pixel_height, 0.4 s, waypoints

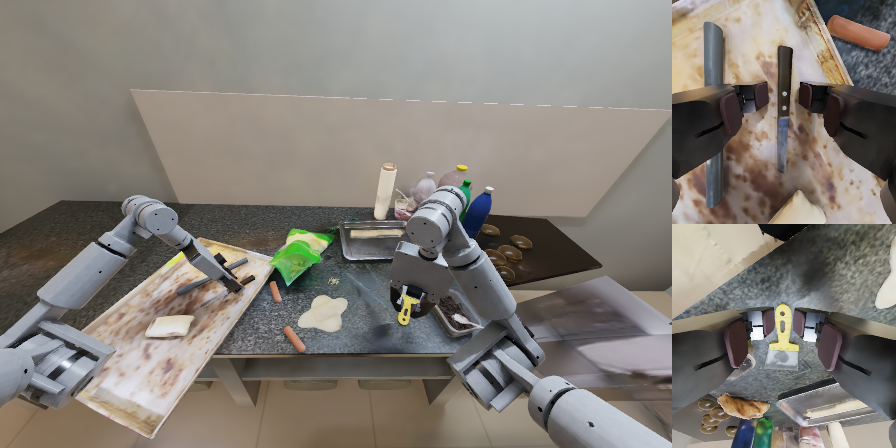R 260 676 440, 5 99 9, -88 0 48, 37. L -364 746 581, 25 94 23, 68 0 -74, 47. Base. Camera 765, 2 60 80, 100 -4 0

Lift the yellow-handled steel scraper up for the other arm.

R409300082498497501515 L236283028500501501555 B500500500
